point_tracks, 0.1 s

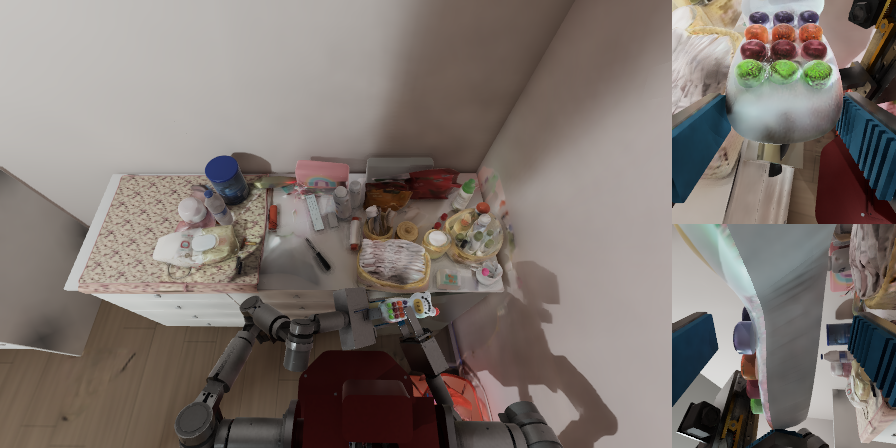R 192 256 933, -40 -89 22, -22 33 92, 74. L 130 251 917, 68 10 73, 17 94 -29, 60. Camera 1128, -2 -48 -88
0: (421.8, 353.5, 0.906)
1: (409.6, 311.5, 0.889)
2: (396.3, 313.9, 0.976)
10: (354.9, 317.2, 0.830)
11: (384.9, 327.1, 0.906)
12: (379.0, 298.2, 0.929)

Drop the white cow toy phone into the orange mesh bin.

0: (421.7, 353.5, 0.906)
1: (406.6, 312.1, 0.908)
2: (399.2, 313.4, 0.956)
10: (355.2, 317.6, 0.830)
11: (383.6, 320.1, 0.911)
12: (380.6, 305.8, 0.923)
